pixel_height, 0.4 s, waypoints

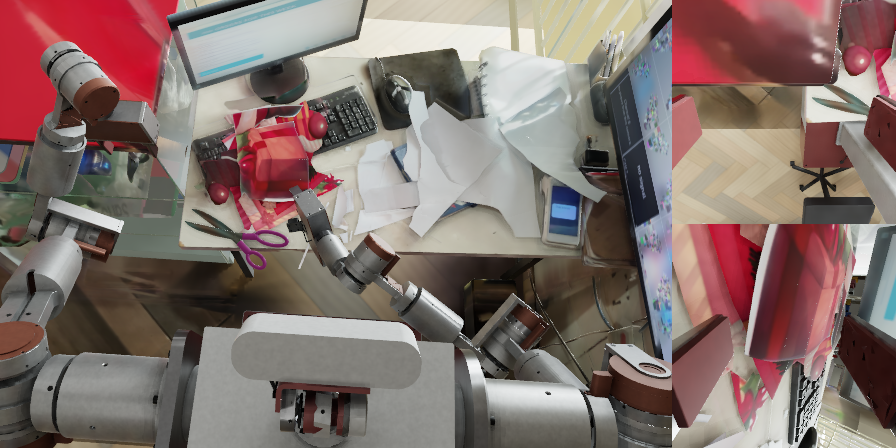R -67 1175 465, -38 53 76, -23 -85 47, 55. L -398 990 504, 0 100 2, 100 0 -7, 84. Camera 1236, 2 94 33, 100 -2 0

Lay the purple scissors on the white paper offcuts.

R291215087473513516501 L131150245500500500500
